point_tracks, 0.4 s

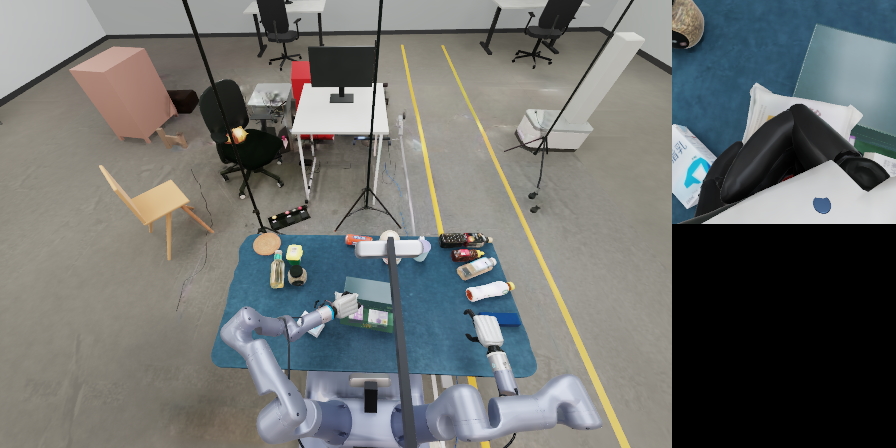R 506 389 1076, -44 19 88, -3 -98 20, 68, tips -23 85 129, -37 142 142, -32 79 89, -45 82 71, -59 81 57. L 36 345 1200, -11 19 98, 99 -9 13, 83, tips -2 83 133, 13 153 145, 18 81 91, 33 83 75, 50 82 65. Camera 1285, -3 -63 -77
0: (496.4, 329.1, 0.970)
1: (468.4, 336.9, 1.067)
2: (465.7, 312.8, 1.084)
3: (-0.023, 0.085, 0.129)
4: (-0.037, 0.142, 0.142)
5: (-0.032, 0.079, 0.089)
6: (-0.045, 0.082, 0.071)
7: (-0.059, 0.081, 0.057)
10: (348.4, 307.0, 1.082)
11: (355.9, 302.5, 1.206)
12: (332.4, 305.6, 1.193)
13: (-0.002, 0.083, 0.133)
14: (0.013, 0.153, 0.145)
15: (0.018, 0.081, 0.091)
16: (0.033, 0.083, 0.075)
17: (0.050, 0.082, 0.065)

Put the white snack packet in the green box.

0: (496.4, 329.2, 0.970)
1: (468.5, 337.7, 1.066)
2: (465.6, 312.2, 1.085)
10: (356.2, 307.7, 1.078)
11: (358.0, 304.3, 1.198)
12: (344.6, 305.4, 1.192)
13: (-0.002, 0.082, 0.133)
